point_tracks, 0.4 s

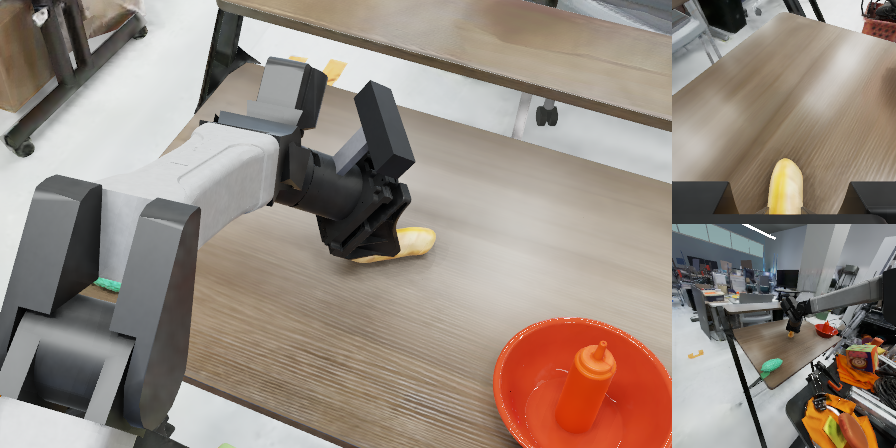R 52 15 873, 79 23 57, 20 79 -59, 24. Camera 698, 0 -66 -75
0: (291.6, 210.9, 0.804)
1: (380.6, 221.9, 0.886)
2: (390.3, 255.6, 0.860)

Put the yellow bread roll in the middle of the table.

0: (296.8, 219.8, 0.812)
1: (388.3, 239.8, 0.885)
2: (392.4, 255.1, 0.874)
